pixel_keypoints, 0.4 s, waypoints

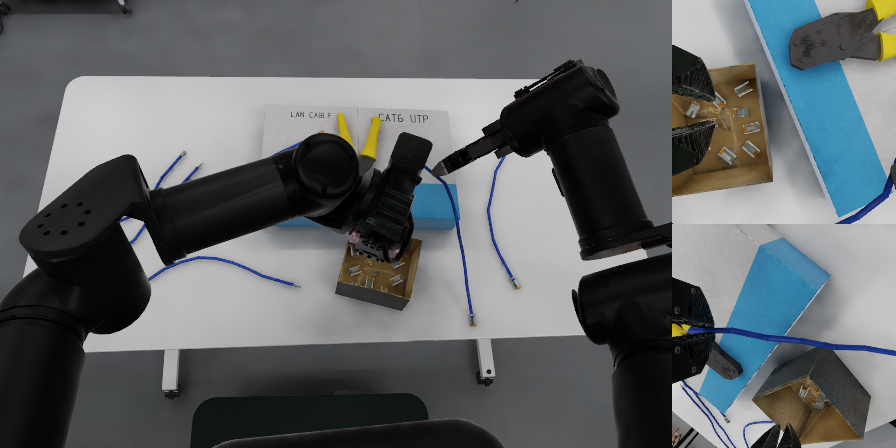R 179 -96 848, -66 34 67, -57 36 -74, 4. L 62 44 812, 0 25 97, 92 37 -10, 20. Camera 862, 6 -40 -92

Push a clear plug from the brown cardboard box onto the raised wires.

R660371498603415496599419501 L542514500548546500524531501
